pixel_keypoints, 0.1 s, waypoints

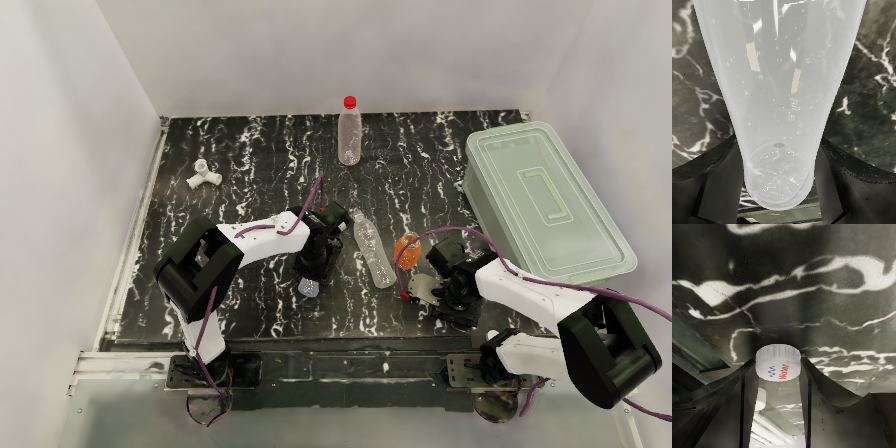R 300 215 946, 4 50 86, 27 -84 47, 30. L -58 141 993, 5 41 91, 94 28 -17, 45. Camera 944, -2 -50 -86

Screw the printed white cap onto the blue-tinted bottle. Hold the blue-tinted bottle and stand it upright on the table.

R645605480630640489631628474 L471558480480583486472579479
